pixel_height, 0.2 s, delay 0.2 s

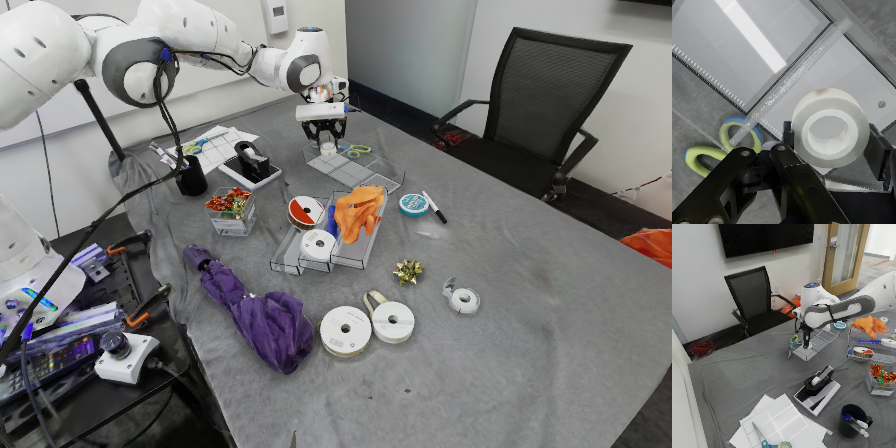R -60 567 987, 6 100 4, -99 6 11, 52. Camera 629, -4 68 73, 100 6 0

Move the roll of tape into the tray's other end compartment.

R338139110502506499460
